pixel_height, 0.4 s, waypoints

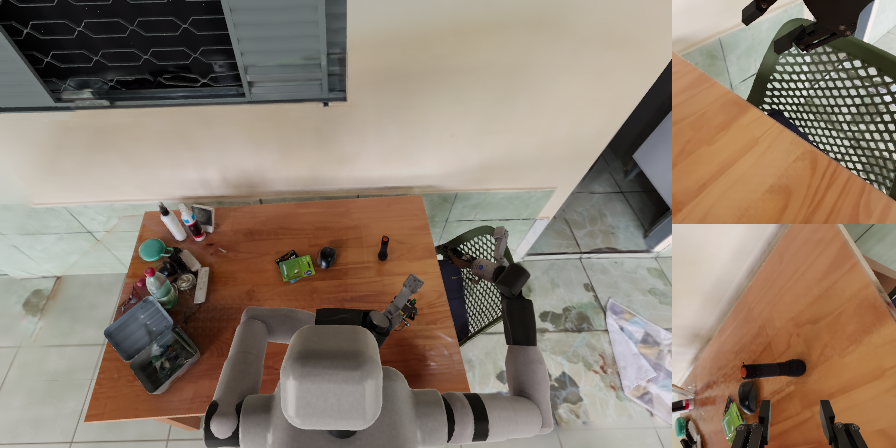R 335 1050 613, -48 58 66, 56 78 -28, 39. L 225 1151 482, 53 65 55, 73 0 -69, 9. Camera 1250, -2 82 57, 100 2 0

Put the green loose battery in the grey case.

R445253200500500500501 L376290075502488519491
